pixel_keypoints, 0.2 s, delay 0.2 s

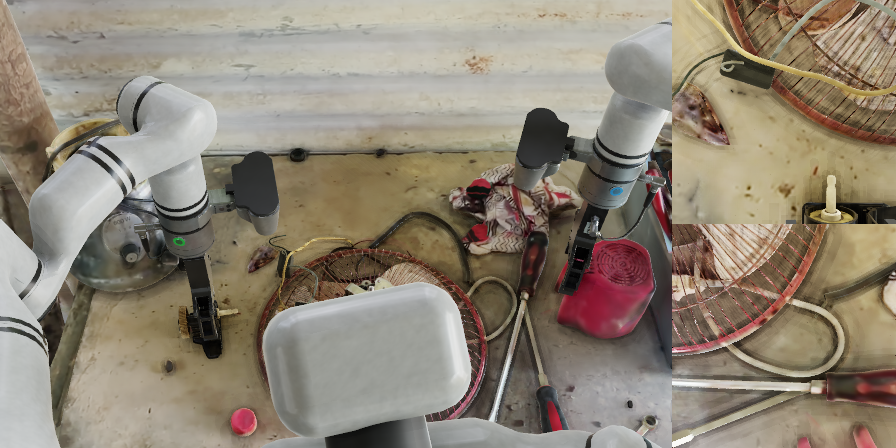R 302 54 921, 0 66 75, 32 -71 63, 62. L -166 113 932, -1 66 75, 17 74 -65, 62. Camera 812, 0 -66 -75

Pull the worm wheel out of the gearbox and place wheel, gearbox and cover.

R770473497739605497746533497 L360543501
